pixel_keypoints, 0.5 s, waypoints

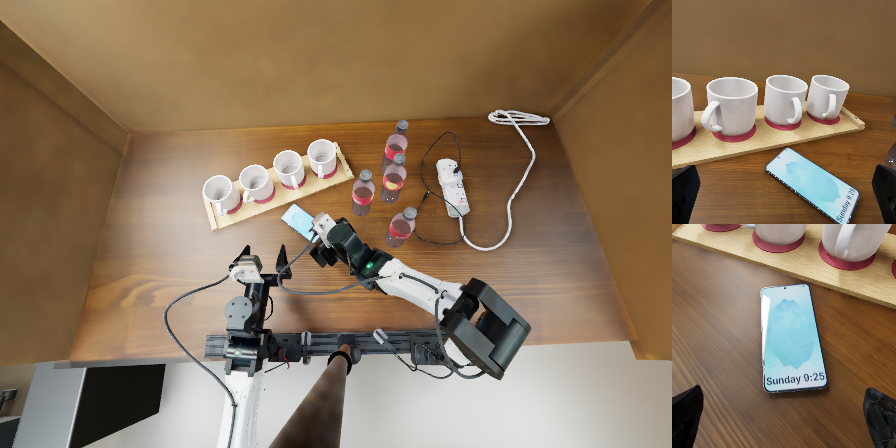R -41 32 815, -55 -29 78, 69 -69 22, 87. L -184 67 740, 6 -89 45, 98 -3 -19, 94. Camera 879, -4 -34 -94

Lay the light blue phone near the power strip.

R493514601464520595483485593 L421607500
